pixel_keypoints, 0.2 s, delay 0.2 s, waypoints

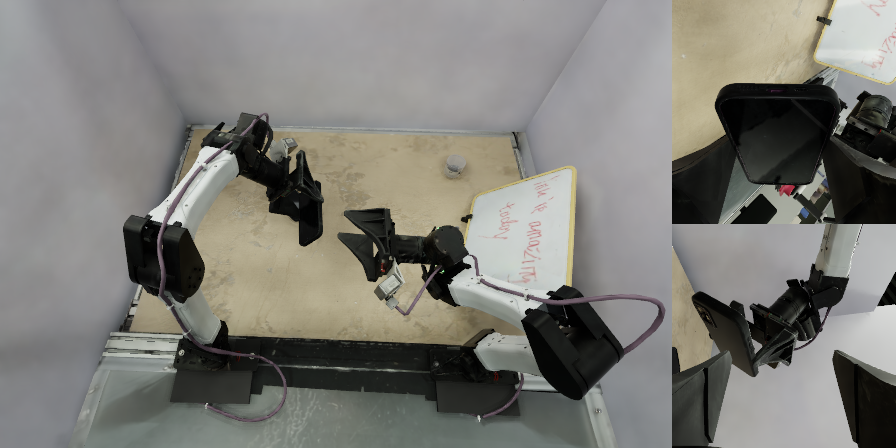R 23 10 717, -99 -8 -11, 13 -49 -86, 88. L -65 -46 816, 75 32 58, 66 -43 -62, 75. Camera 910, -1 -49 -87

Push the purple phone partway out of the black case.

R557511504498521507504482507 L432430467488449457476466438
